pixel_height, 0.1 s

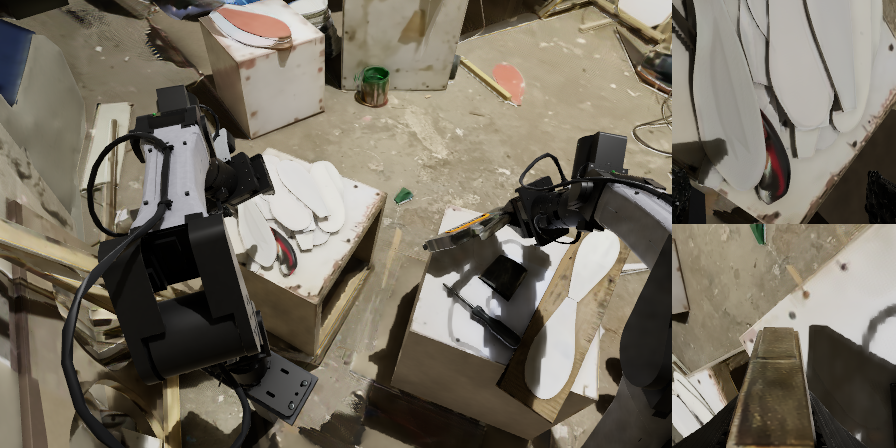R 314 623 470, -29 80 52, 37 60 -71, 25. L -149 572 464, 27 89 37, 89 -38 25, 86. Camera 704, 0 81 58, 100 0 0

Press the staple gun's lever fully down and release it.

R500194099522500509475 L230183137505488503500
